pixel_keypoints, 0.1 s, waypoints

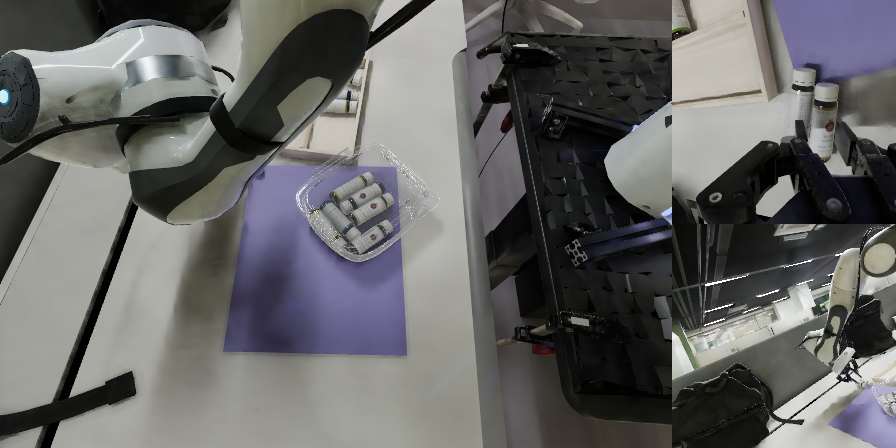R -190 -101 635, 20 -1 98, -33 94 8, 32. Camera 566, 0 -45 -89

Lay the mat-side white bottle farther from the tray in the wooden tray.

R350398540394398535386437532
